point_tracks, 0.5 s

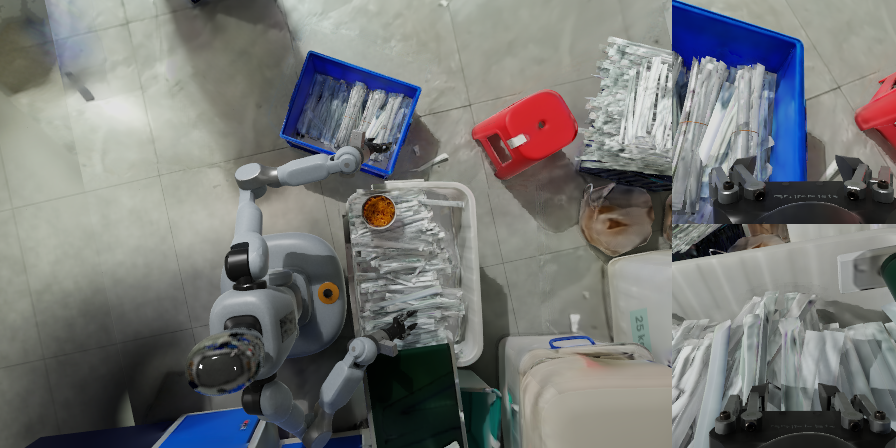R 317 373 1595, 75 -28 60, 19 96 21, 47. L 189 -336 1619, 51 -39 77, 86 28 -43, 78. Camera 2004, -4 0 -100
0: (395.6, 330.6, 1.523)
1: (414.3, 309.8, 1.588)
2: (416.7, 325.0, 1.602)
10: (369.6, 148.2, 1.527)
11: (393.9, 143.4, 1.598)
12: (371.9, 138.7, 1.640)

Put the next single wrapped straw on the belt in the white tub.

0: (396.5, 330.8, 1.519)
1: (415.6, 309.9, 1.582)
2: (417.9, 325.2, 1.597)
10: (369.5, 148.2, 1.527)
11: (393.9, 143.5, 1.598)
12: (371.9, 138.8, 1.640)
